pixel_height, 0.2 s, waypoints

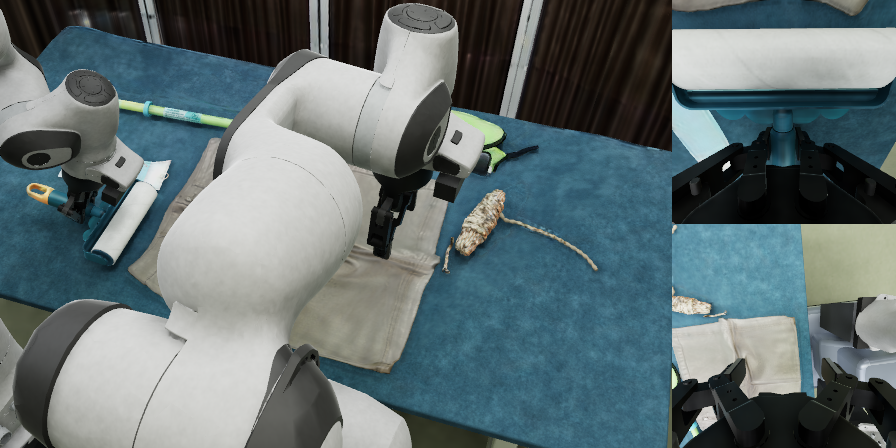R 78 828 648, -3 100 -4, -40 -5 -91, 85. L -445 1085 893, -29 95 10, -33 0 -94, 25. Camera 1131, 0 78 62, 100 0 0

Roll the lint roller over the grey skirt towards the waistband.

R395228303 L079188099498488492475
